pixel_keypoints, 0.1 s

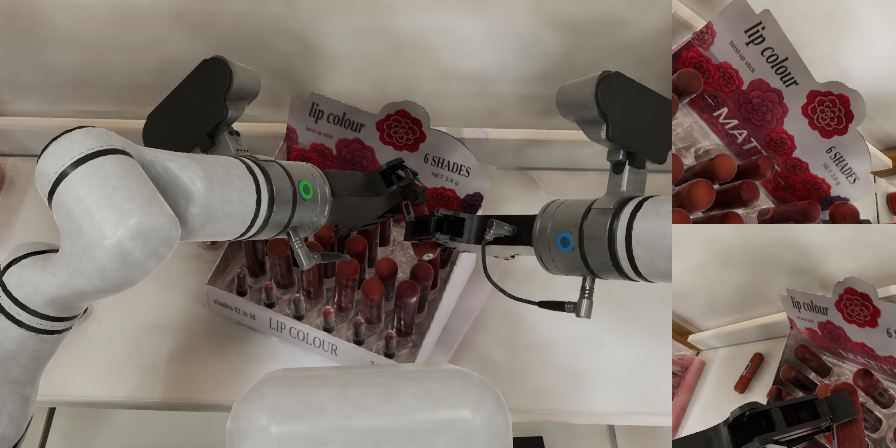R 78 9 780, -61 0 79, 78 21 59, 21. L 60 -21 798, 59 -1 81, 69 -51 -51, 21. Camera 722, 0 -64 -77

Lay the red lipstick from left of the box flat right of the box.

R700518499578511503605521496 L486461500593439495546489505
